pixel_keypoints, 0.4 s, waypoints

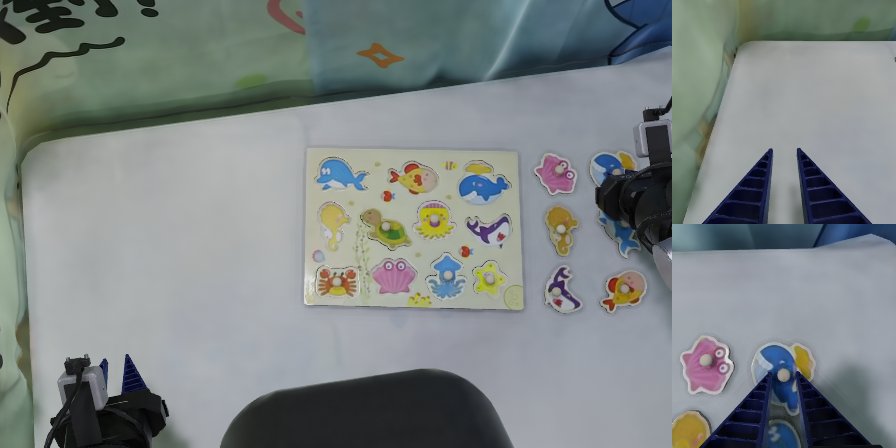R 393 -69 1169, -9 -40 91, 99 -14 4, 26. L -265 168 1013, -16 -63 76, 98 -19 5, 26. Camera 1134, 0 -25 -97

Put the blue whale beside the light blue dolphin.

R828489457770432458807424458 L277830500302701500261713500
